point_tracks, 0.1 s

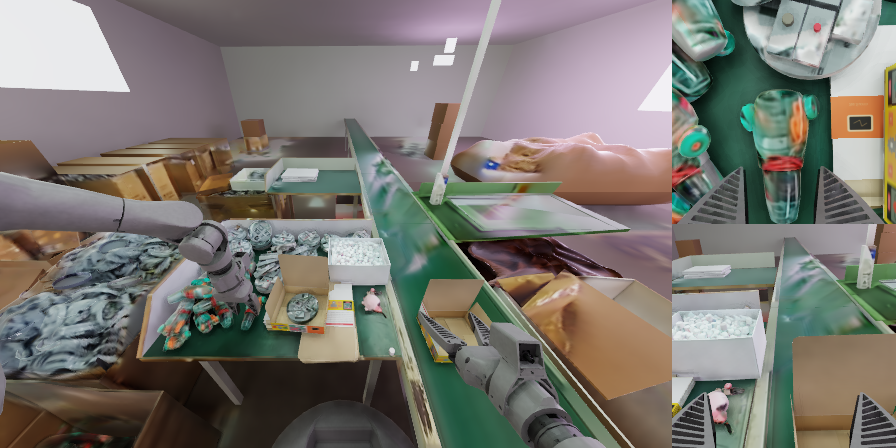R 280 236 493, -1 -16 99, 100 3 1, 119. L -302 296 660, 0 77 63, 100 4 -4, 59. Base. Camera 653, 0 -84 -54
0: (481.5, 355.8, 0.374)
1: (419.1, 315.9, 0.492)
2: (473.1, 317.4, 0.493)
10: (236.1, 291.5, 0.584)
11: (258.9, 311.6, 0.658)
12: (236.1, 310.3, 0.661)
base: (0.000, 0.000, 0.000)

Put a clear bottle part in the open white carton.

0: (481.5, 355.9, 0.374)
1: (419.1, 315.9, 0.492)
2: (473.2, 317.5, 0.493)
10: (237.1, 293.6, 0.589)
11: (259.8, 313.3, 0.664)
12: (236.9, 312.0, 0.667)
